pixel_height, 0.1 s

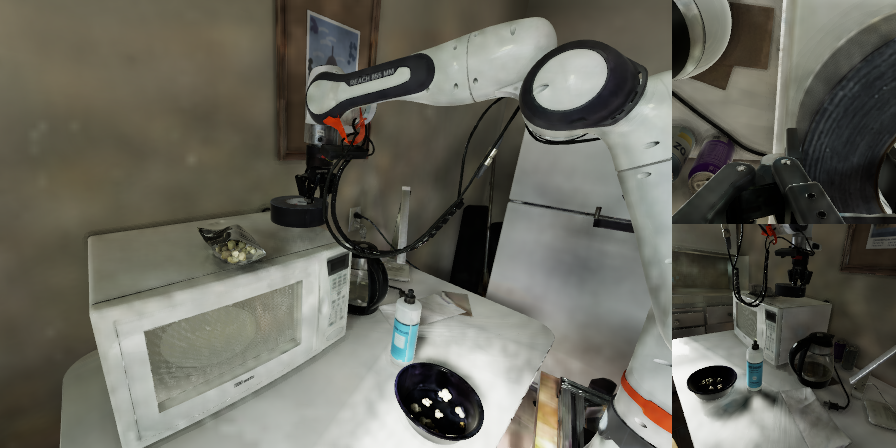R -46 191 764, -5 100 5, -72 0 -69, 42. Camera 573, 2 30 95, 100 -5 0

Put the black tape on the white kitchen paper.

R316207380500500499460
